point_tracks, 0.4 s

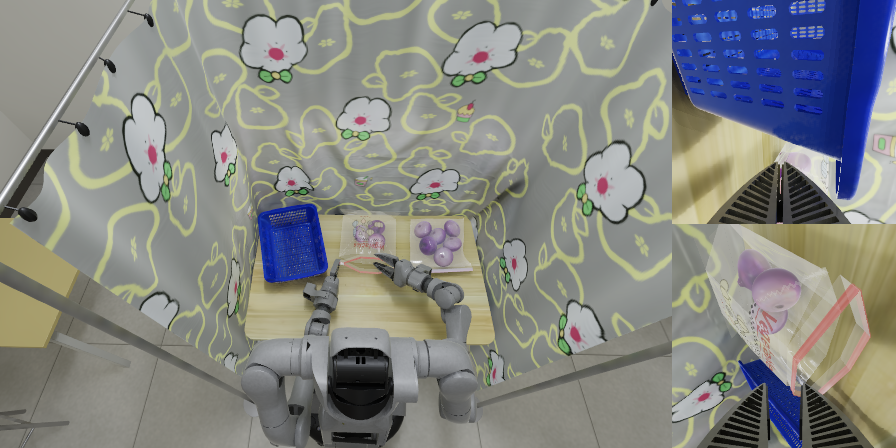R 167 144 1434, -64 -29 71, -5 94 34, 32. L 7 162 1515, 23 -66 71, 1 -73 -68, 2. Camera 1428, -2 -53 -85
0: (400.6, 271.1, 1.349)
1: (378.1, 253.9, 1.425)
2: (377.0, 265.5, 1.443)
10: (330.9, 284.1, 1.430)
11: (337.7, 260.3, 1.508)
12: (337.7, 263.7, 1.522)

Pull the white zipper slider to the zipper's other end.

0: (384.4, 281.9, 1.380)
1: (363.9, 260.1, 1.441)
2: (362.7, 272.9, 1.475)
10: (331.0, 284.1, 1.429)
11: (337.8, 260.5, 1.508)
12: (337.7, 263.6, 1.522)
